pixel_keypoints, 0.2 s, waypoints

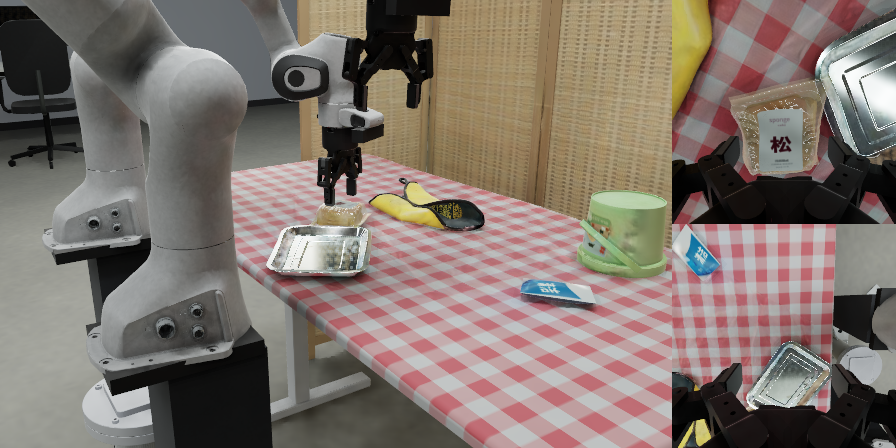R 78 -180 992, -3 95 30, -87 13 -47, 85. L 10 -56 1384, 1 95 31, -51 27 -82, 85. Camera 444, -1 -95 -31

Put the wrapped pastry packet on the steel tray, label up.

L504397507492489506516470507
